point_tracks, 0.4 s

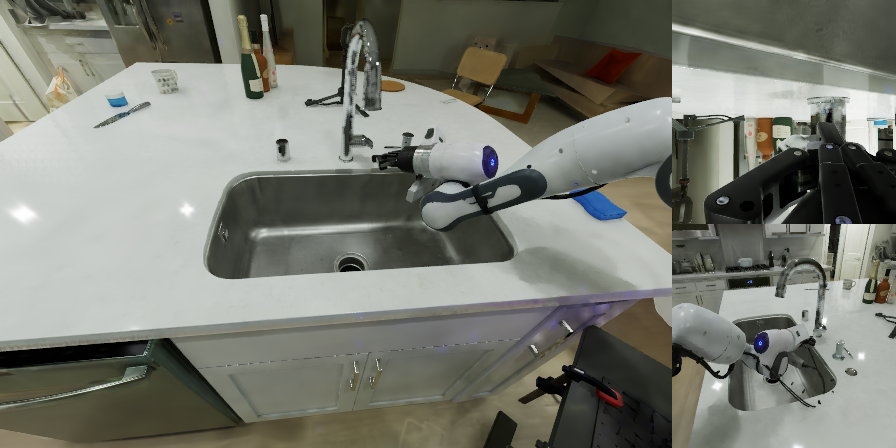R 124 -204 845, -62 -21 76, -75 43 -50, 0. Camera 1277, 3 -73 -69
0: (407.1, 159.9, 0.754)
1: (377.9, 157.8, 0.850)
2: (373.5, 159.8, 0.840)

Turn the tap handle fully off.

0: (408.0, 159.8, 0.753)
1: (378.7, 158.0, 0.849)
2: (374.3, 160.0, 0.839)
